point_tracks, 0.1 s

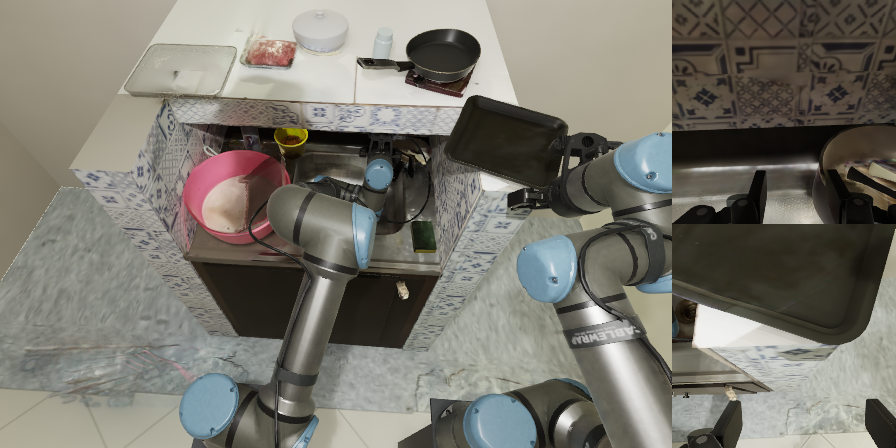R 404 -33 757, 5 12 99, 100 7 -6, 88. L 158 -267 1305, 14 -45 88, 99 11 -10, 46. Camera 1018, 1 -57 -82
0: (569.3, 196.0, 0.638)
1: (508.4, 205.8, 0.760)
2: (563.0, 209.3, 0.754)
10: (380.0, 157.6, 1.199)
11: (390.7, 148.4, 1.302)
12: (371.7, 146.8, 1.308)

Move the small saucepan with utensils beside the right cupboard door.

10: (383.0, 155.8, 1.206)
11: (394.0, 146.9, 1.308)
12: (375.2, 145.0, 1.315)
